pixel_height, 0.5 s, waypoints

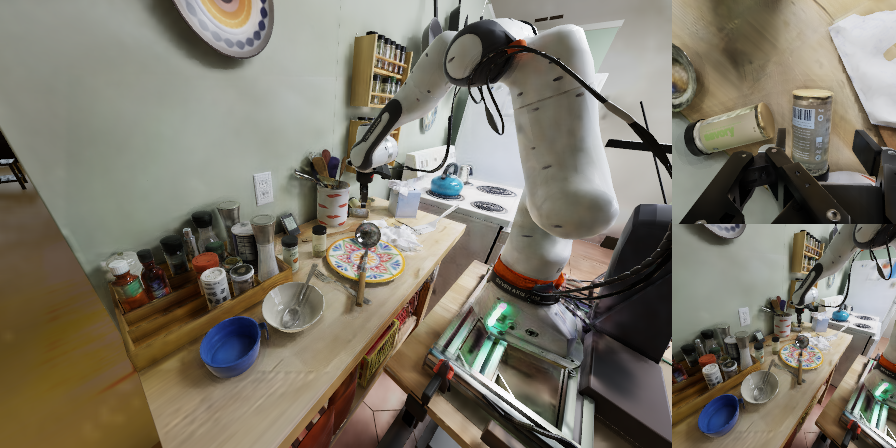R 144 373 966, 6 98 19, -4 19 -98, 63. Camera 457, 2 45 89, 100 -5 0

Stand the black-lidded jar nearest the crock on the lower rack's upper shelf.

R364208054504492520499
